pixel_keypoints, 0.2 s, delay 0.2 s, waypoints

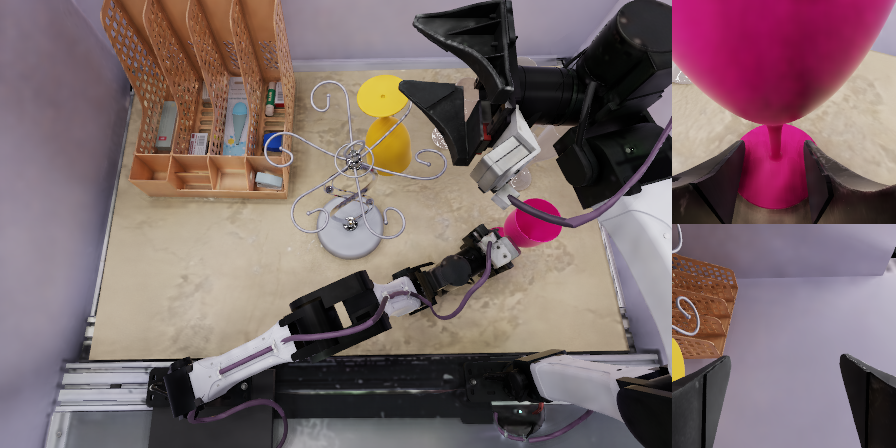R 89 -174 405, -100 -6 4, -2 -32 -95, 89. L 360 37 801, 86 -49 15, 51 82 -27, 46. Camera 801, -1 -31 -95

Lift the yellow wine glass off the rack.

R691269499572310499591201499 L622567494678546492657504494
